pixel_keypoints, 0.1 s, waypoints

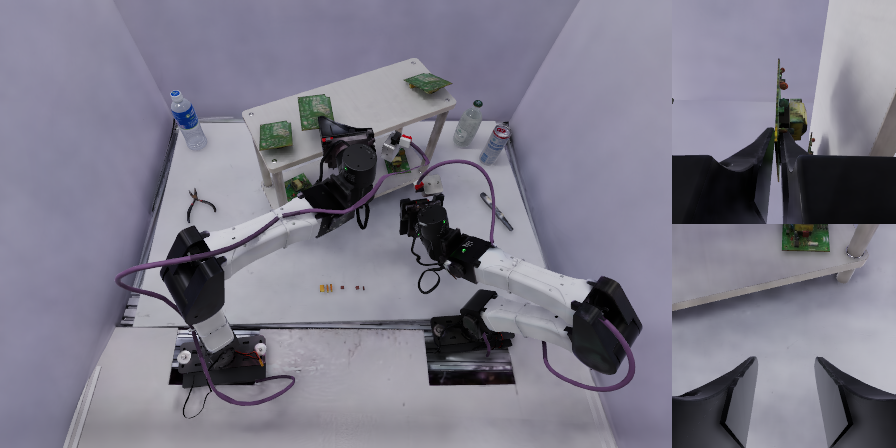R 194 -30 948, -16 -59 79, 98 -16 8, 45. L -22 -207 759, -15 -86 49, 3 49 87, 4. Camera 941, 1 -51 -86

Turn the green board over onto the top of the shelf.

R592524498562482497589476498 L497421519489360516489350524
